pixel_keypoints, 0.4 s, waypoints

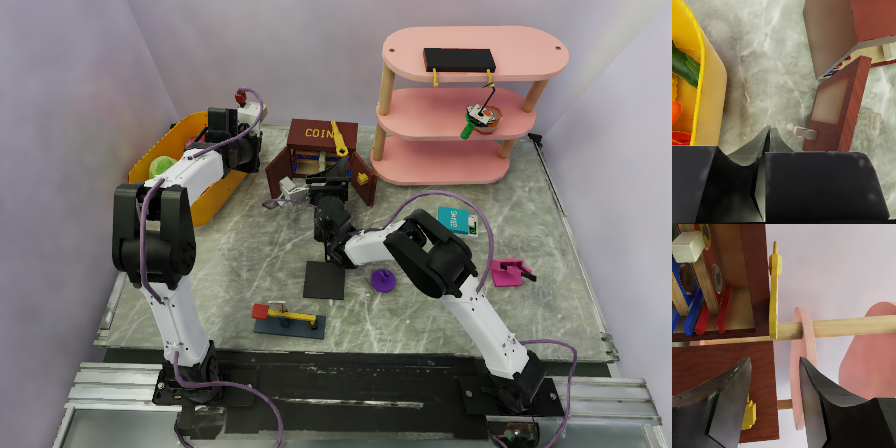R 13 -140 944, -1 -88 47, 0 -47 -88, 40. L -203 -159 975, 22 -26 94, 96 24 -16, 0. Camera 846, 1 -55 -83

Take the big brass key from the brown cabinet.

R505469508504420511503395505
